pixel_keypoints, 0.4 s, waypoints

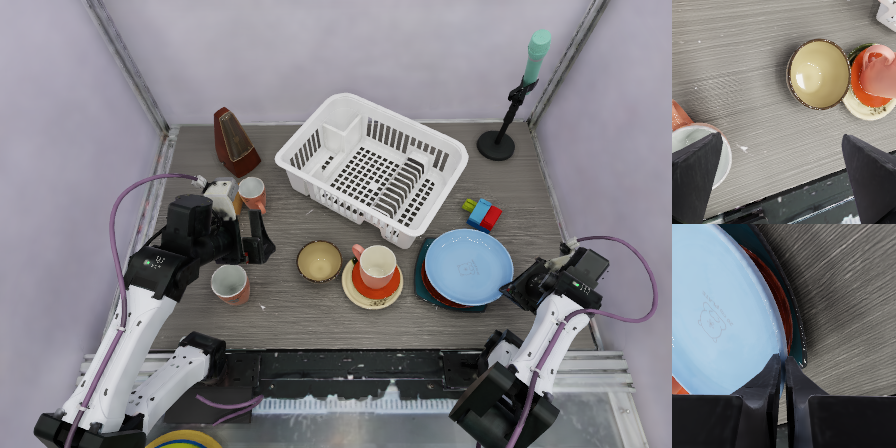R 381 145 910, -1 -7 100, 69 72 6, 5. L -173 42 832, 37 -24 90, 92 1 -38, 89. Camera 966, -2 -50 -87

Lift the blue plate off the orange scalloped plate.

R695617499664590499669599499 L378559500
